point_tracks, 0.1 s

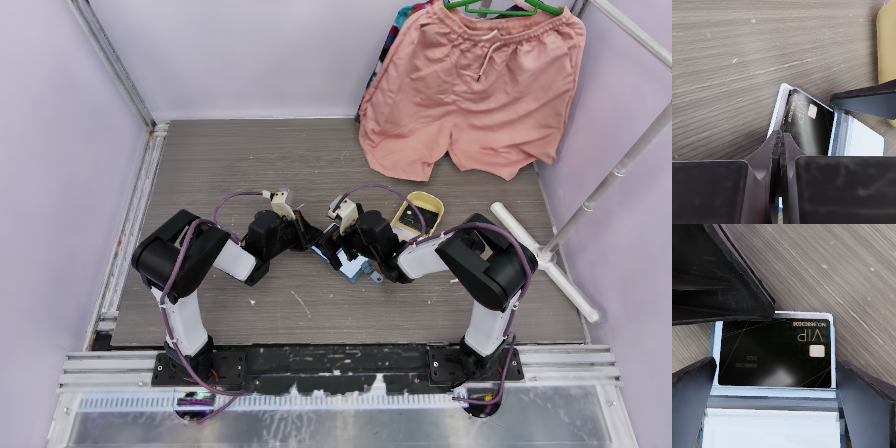R 1 40 1037, -66 -26 71, 65 -66 37, 89. L -47 20 1054, 62 -41 67, 73 -1 -69, 0. Camera 949, -2 -50 -87
0: (370.0, 254.1, 0.952)
1: (322.0, 254.4, 1.017)
2: (350.1, 225.3, 1.057)
10: (285.3, 253.1, 0.974)
11: (320.6, 231.7, 1.047)
12: (315.2, 231.7, 1.061)

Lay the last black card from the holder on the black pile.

0: (372.2, 256.0, 0.950)
1: (324.8, 258.1, 1.018)
2: (352.9, 228.8, 1.059)
10: (284.9, 256.0, 0.977)
11: (320.2, 236.7, 1.054)
12: (314.8, 236.7, 1.067)
